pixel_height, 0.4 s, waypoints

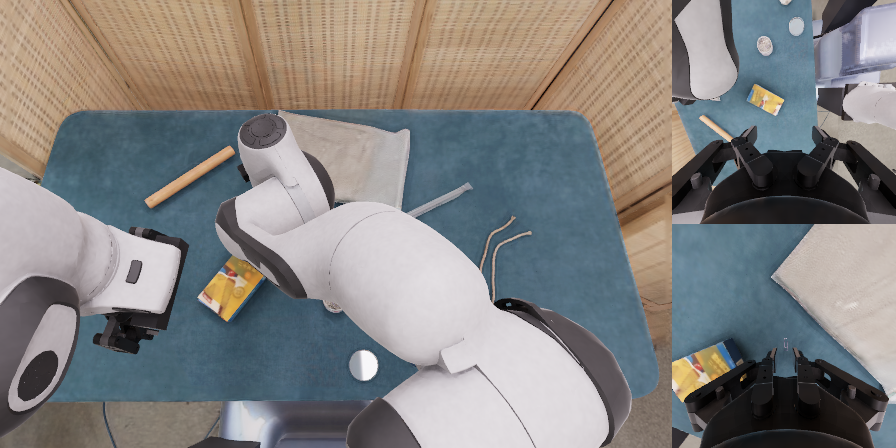R -106 800 320, -1 100 -1, 84 1 55, 24. L -240 533 98, 0 100 2, -13 2 -99, 85. Camera 860, 0 93 36, 100 0 0

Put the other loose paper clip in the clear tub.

R290224019500500499499
